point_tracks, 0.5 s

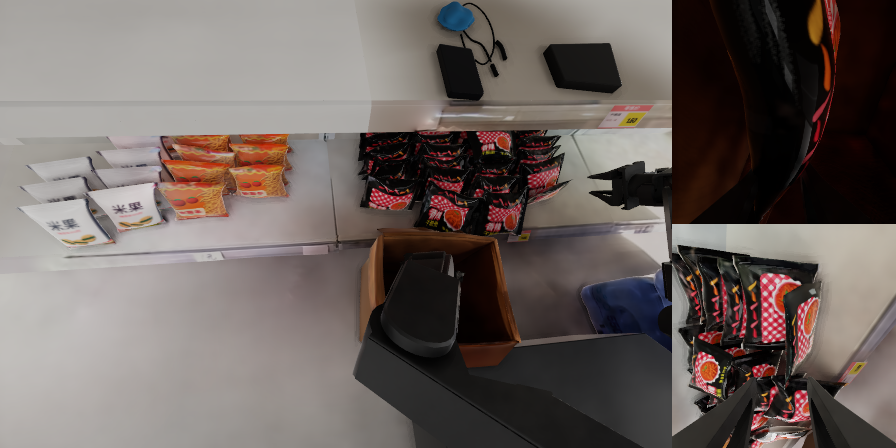R 674 -103 797, -28 -15 95, 28 93 24, 39. L 179 144 795, -16 28 95, -2 96 -28, 26. Camera 820, 10 -36 -93
0: (652.7, 186.3, 0.683)
1: (593.5, 173.6, 0.790)
2: (595.4, 195.5, 0.804)
10: (425.0, 273.7, 0.681)
11: (405.4, 288.3, 0.788)
12: (404.6, 270.6, 0.801)

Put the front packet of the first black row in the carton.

0: (652.7, 186.3, 0.683)
1: (593.5, 173.5, 0.790)
2: (595.4, 195.5, 0.804)
10: (413.3, 279.0, 0.744)
11: (395.8, 292.1, 0.850)
12: (395.1, 277.0, 0.863)
